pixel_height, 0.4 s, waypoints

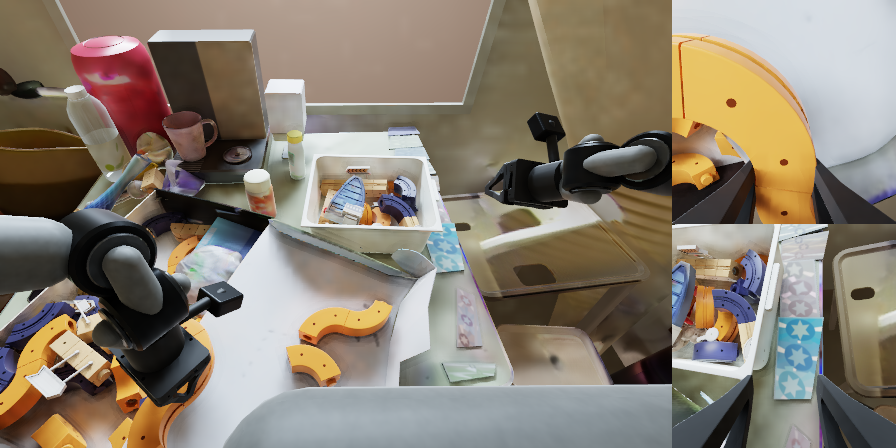R 298 384 462, -25 71 66, 96 24 10, 41. L -202 453 151, -5 99 -11, 81 -3 -58, 33. Base. Camera 608, 0 71 70, 100 -1 0

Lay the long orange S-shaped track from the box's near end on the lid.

R500191224500500500501 L204389146507548508495 B500500500
